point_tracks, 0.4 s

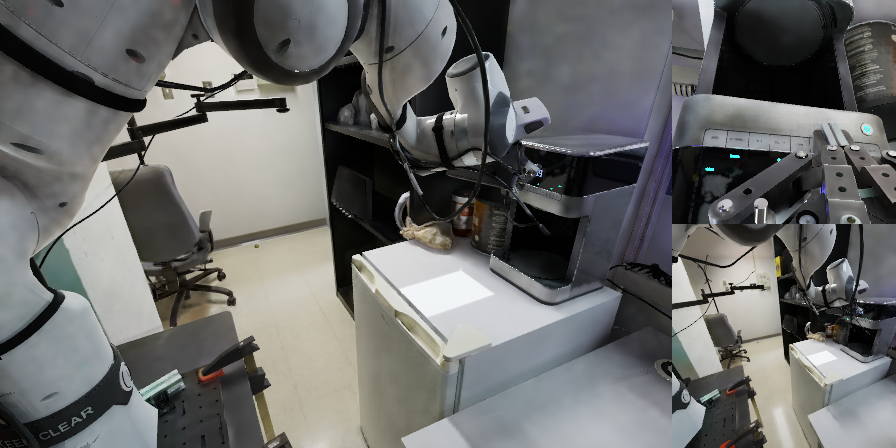R 414 -87 751, 58 51 63, -56 -31 77, 0. Camera 528, -7 -91 -41
0: (503.7, 151.7, 0.676)
1: (522.0, 186.9, 0.743)
2: (513.4, 185.0, 0.759)

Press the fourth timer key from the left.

0: (501.7, 152.8, 0.674)
1: (520.2, 188.2, 0.741)
2: (511.6, 186.3, 0.757)
